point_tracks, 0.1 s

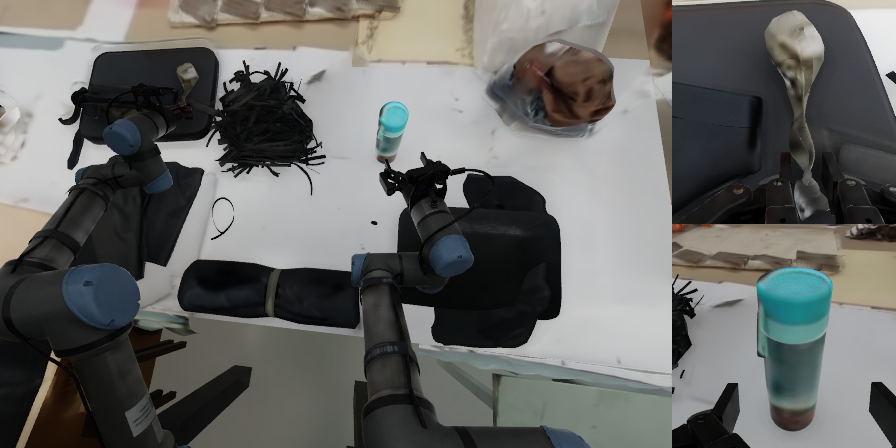R 171 -165 744, -16 -77 62, 98 -20 0, 86. L -493 -378 956, 7 -57 82, 100 4 -5, 23. Camera 870, -4 -22 -97
0: (419.4, 191.6, 0.669)
1: (383.0, 162.6, 0.743)
2: (424.3, 154.2, 0.744)
10: (163.8, 117.9, 0.858)
11: (190.3, 107.7, 0.955)
12: (177.6, 107.5, 0.957)

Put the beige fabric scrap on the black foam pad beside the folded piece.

0: (419.4, 191.6, 0.669)
1: (382.9, 162.6, 0.743)
2: (424.4, 154.2, 0.744)
10: (163.1, 117.7, 0.857)
11: (191.9, 107.8, 0.953)
12: (174.9, 107.5, 0.957)
